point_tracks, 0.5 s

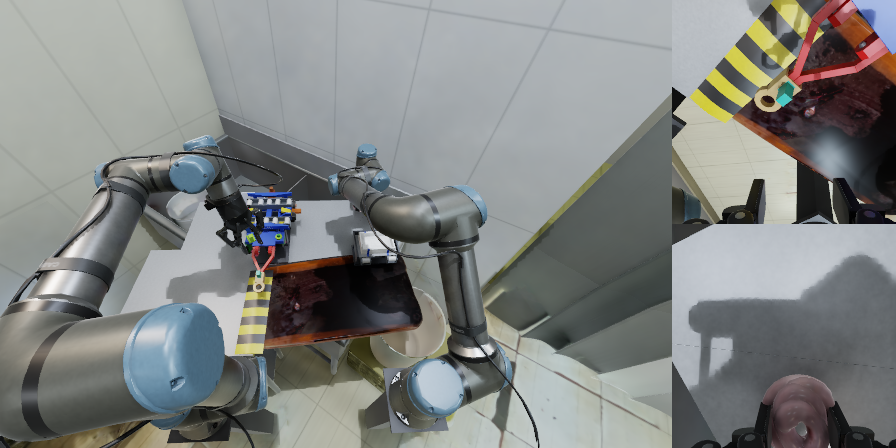R 110 -85 1252, -2 64 77, -37 71 -60, 39. L -251 65 795, 26 83 49, 67 -53 53, 48. Camera 951, 2 -63 -77
0: (361.6, 187.0, 1.160)
1: (361.2, 202.0, 1.270)
2: (357.3, 210.3, 1.234)
10: (234.3, 211.6, 0.736)
11: (261.6, 239.4, 0.813)
12: (242.7, 252.3, 0.777)

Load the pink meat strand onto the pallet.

0: (369.1, 187.6, 1.035)
1: (367.2, 207.3, 1.133)
2: (364.5, 209.9, 1.122)
10: (234.2, 211.6, 0.736)
11: (261.6, 239.4, 0.813)
12: (242.6, 252.3, 0.777)
